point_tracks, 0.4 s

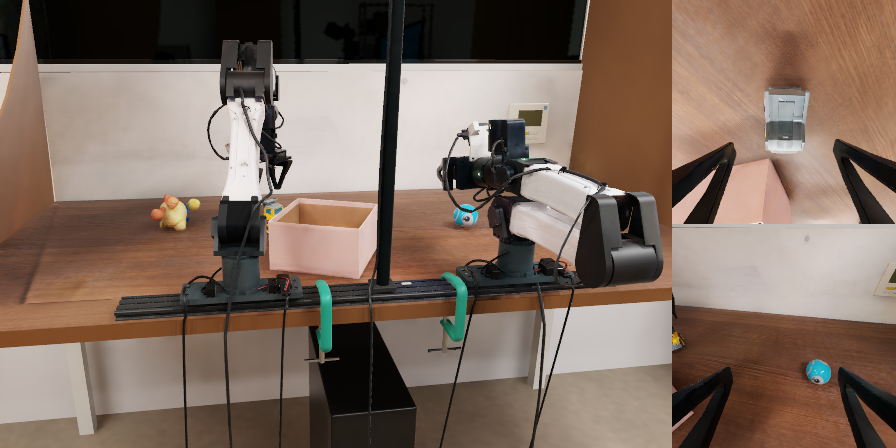R 267 -115 1185, -26 -14 96, 96 -12 25, 93. L -168 -84 1316, -1 96 29, 50 -25 83, 92. Camera 422, 0 -95 -30
0: (490.3, 173.0, 1.071)
1: (436.5, 172.8, 1.171)
2: (484.3, 167.9, 1.199)
10: (263.8, 138.1, 1.281)
11: (279.2, 184.2, 1.362)
12: (250.6, 193.4, 1.269)

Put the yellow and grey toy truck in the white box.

10: (263.9, 159.5, 1.293)
11: (280.4, 204.5, 1.371)
12: (249.9, 214.2, 1.281)
